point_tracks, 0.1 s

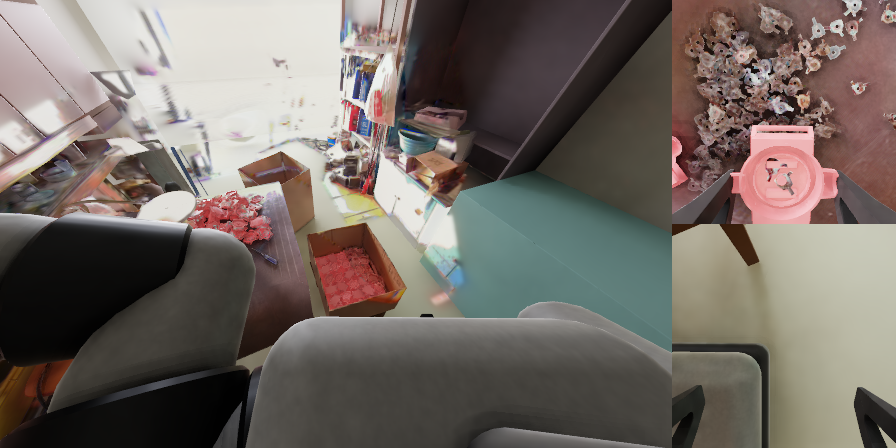R 331 464 731, -1 37 93, 100 2 1, 89. L -454 195 517, 12 49 86, 90 32 -30, 57. Base. Camera 563, 1 -69 -72
0: (436.8, 351.3, 0.619)
1: (407.1, 343.1, 0.730)
2: (435.0, 343.6, 0.731)
10: (123.2, 285.8, 0.413)
11: (180.0, 301.1, 0.505)
12: (162.3, 288.8, 0.529)
base: (0.000, 0.000, 0.000)

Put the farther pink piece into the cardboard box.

0: (436.8, 351.3, 0.619)
1: (407.0, 343.1, 0.730)
2: (435.0, 343.6, 0.731)
10: (137.2, 283.8, 0.418)
11: (190.2, 298.7, 0.511)
12: (172.9, 288.3, 0.531)
